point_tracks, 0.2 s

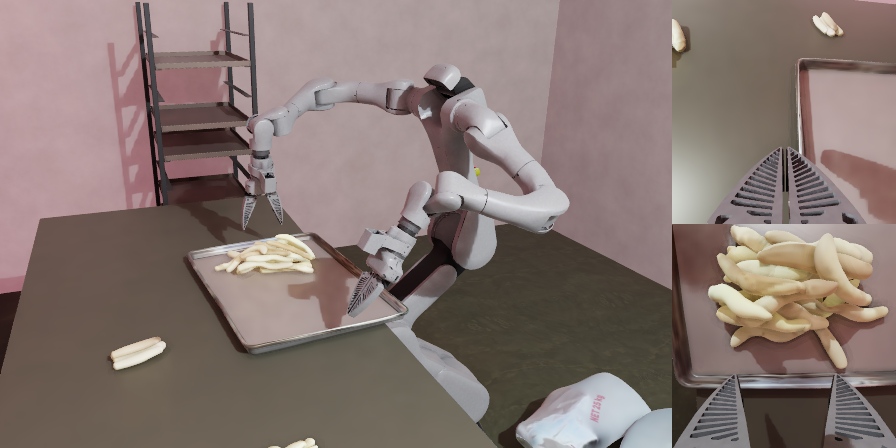R -251 -1 2106, -3 91 40, -91 14 -39, 119. L 43 218 1559, -54 84 7, -44 -35 83, 3. Camera 827, 0 -94 -34
0: (261.6, 190.7, 2.057)
1: (281.5, 220.9, 2.133)
2: (242.3, 226.6, 2.079)
10: (379.1, 271.1, 1.550)
11: (350.9, 308.7, 1.569)
12: (355.2, 313.0, 1.549)

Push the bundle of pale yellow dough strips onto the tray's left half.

0: (262.2, 196.9, 2.063)
1: (282.1, 226.6, 2.140)
2: (243.1, 232.8, 2.085)
10: (376.6, 273.2, 1.544)
11: (349.4, 311.5, 1.563)
12: (353.8, 315.9, 1.543)
